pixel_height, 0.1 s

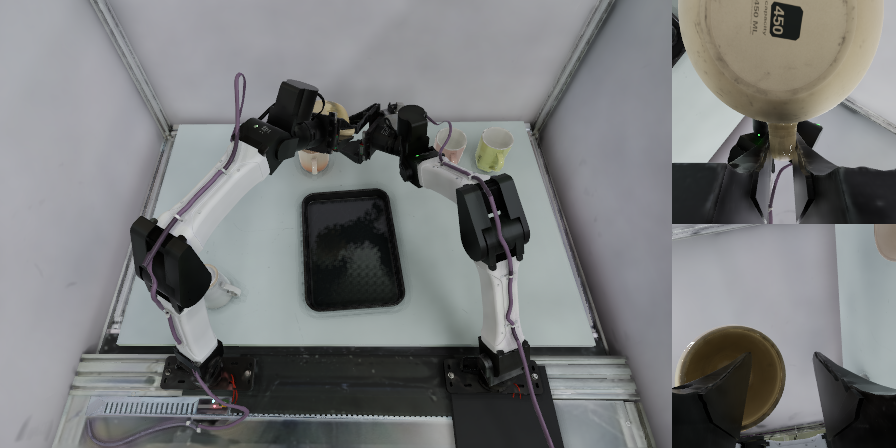R -15 719 684, -86 12 50, 3 98 -17, 57. L 8 634 612, 42 59 69, 14 -79 60, 15. Camera 947, -2 86 52, 100 2 0

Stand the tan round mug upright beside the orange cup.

R334135234503497500460 L347131314500501500485
